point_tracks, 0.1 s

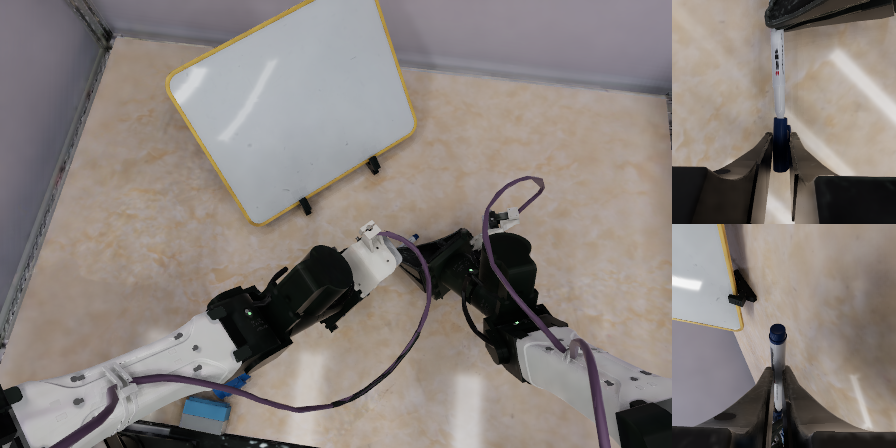R 104 48 725, -54 -46 71, 33 66 67, 9. L 21 99 697, 59 -17 79, 58 77 -27, 12. Camera 757, -1 -33 -95
0: (454.8, 296.3, 0.640)
1: (398.8, 248.0, 0.715)
2: (402.9, 259.2, 0.735)
10: (298.7, 313.6, 0.602)
11: (355.6, 296.7, 0.692)
12: (343.2, 280.0, 0.701)

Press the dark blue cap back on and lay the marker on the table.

0: (449.4, 301.9, 0.636)
1: (395.1, 253.9, 0.715)
2: (398.0, 261.6, 0.729)
10: (298.9, 313.8, 0.602)
11: (353.4, 294.1, 0.694)
12: (345.8, 283.7, 0.699)
